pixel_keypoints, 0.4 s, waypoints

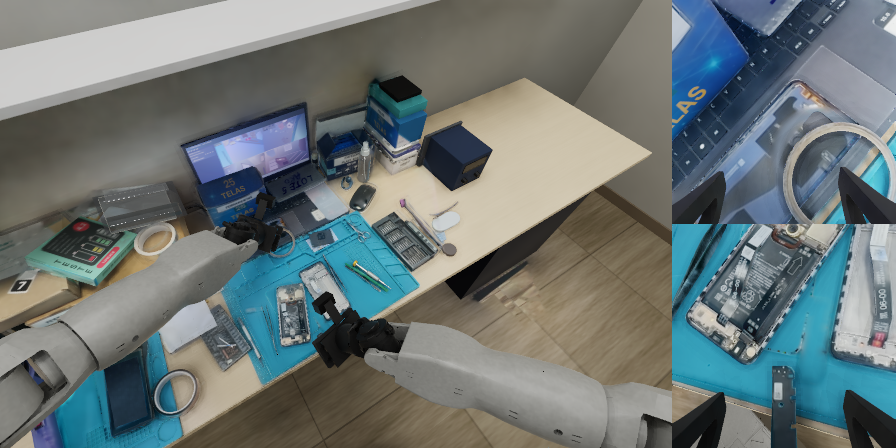R -18 258 771, -47 21 86, 71 -49 51, 72. L -199 19 919, 6 -8 99, 94 33 -3, 71. Base. Camera 816, 0 -59 -81

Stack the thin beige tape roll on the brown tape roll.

R518677508481684516501657498 L414522508437516508418506505 B500500500
